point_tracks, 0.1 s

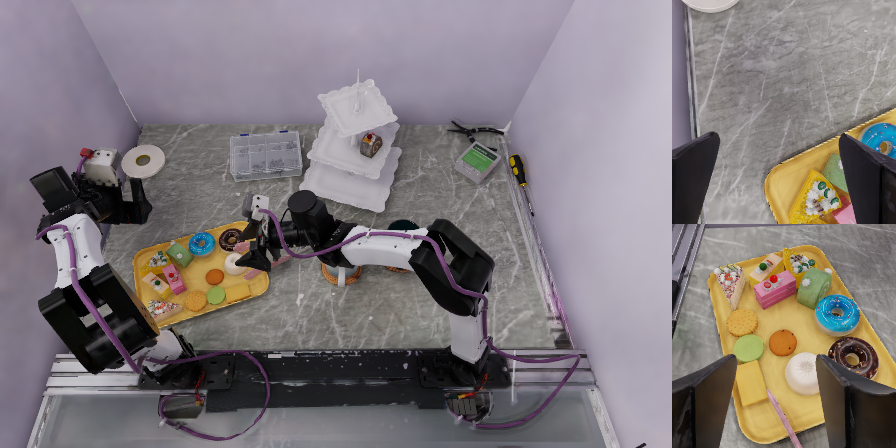R -207 54 885, -98 12 15, -2 -85 53, 62. L -475 -46 930, 7 -39 92, 100 9 -4, 90. Camera 944, 2 -52 -86
0: (294.5, 242.5, 0.868)
1: (239.3, 265.6, 0.863)
2: (243.2, 232.4, 0.907)
10: (96.6, 224.2, 0.819)
11: (152.0, 205.9, 0.928)
12: (105.3, 201.7, 0.932)

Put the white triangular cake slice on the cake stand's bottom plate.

0: (264.1, 257.2, 0.870)
1: (209.3, 282.5, 0.862)
2: (213.0, 248.2, 0.906)
10: (96.6, 224.2, 0.819)
11: (152.1, 205.9, 0.928)
12: (105.3, 201.7, 0.932)
